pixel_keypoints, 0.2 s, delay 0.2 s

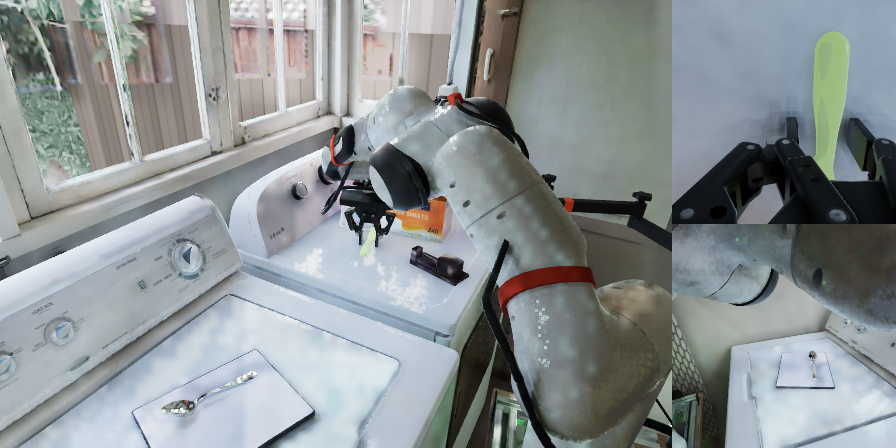R 92 49 1246, 1 90 44, -96 -12 26, 42. Camera 606, 0 -90 -44

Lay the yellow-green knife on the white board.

R533469505545531505520525506
